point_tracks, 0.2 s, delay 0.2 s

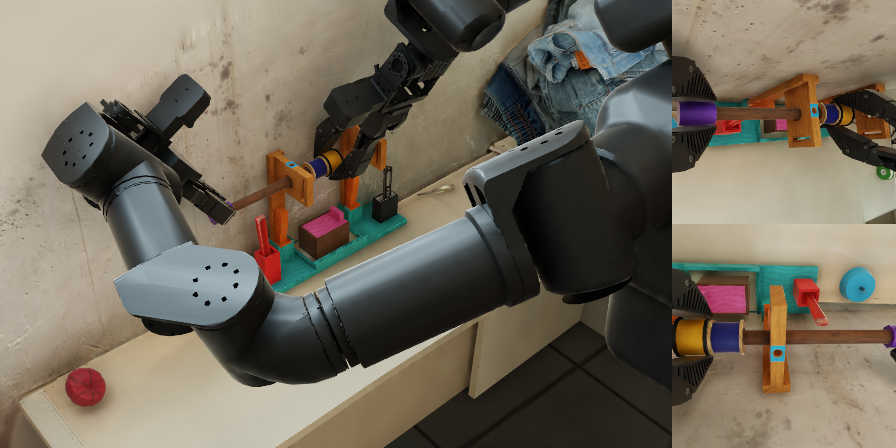R -8 -95 1311, -44 51 74, -57 -80 21, 36. L -162 -23 1197, 37 32 87, 65 58 -49, 23. Camera 904, 0 -79 -61
0: (367.4, 115.1, 1.223)
1: (341.2, 176.5, 1.306)
2: (320.6, 147.9, 1.317)
10: (174.1, 176.7, 1.092)
11: (229.1, 216.8, 1.186)
12: (211.4, 199.3, 1.207)

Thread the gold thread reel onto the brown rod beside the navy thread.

0: (367.4, 114.8, 1.222)
1: (337.4, 171.0, 1.307)
2: (324.2, 152.7, 1.315)
10: (179.7, 174.1, 1.097)
11: (229.9, 209.9, 1.197)
12: (220.7, 200.9, 1.207)
